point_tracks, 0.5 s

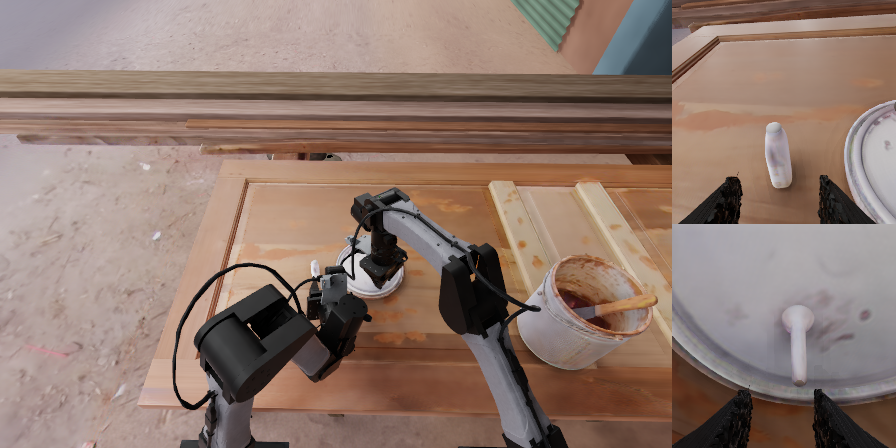R 117 143 890, 7 73 67, 73 -50 47, 33. L -32 136 848, -22 -57 79, 97 -6 23, 39. Camera 809, 0 -65 -76
0: (383.7, 248.1, 0.809)
1: (375.5, 287.0, 0.878)
2: (389.5, 274.9, 0.903)
10: (333.5, 319.7, 0.753)
11: (334.7, 279.5, 0.855)
12: (310.4, 281.9, 0.842)

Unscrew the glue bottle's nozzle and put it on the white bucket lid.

0: (390.1, 233.0, 0.750)
1: (377.6, 272.4, 0.828)
2: (392.8, 259.3, 0.852)
10: (332.6, 318.9, 0.740)
11: (332.0, 277.9, 0.842)
12: (307.4, 281.2, 0.827)
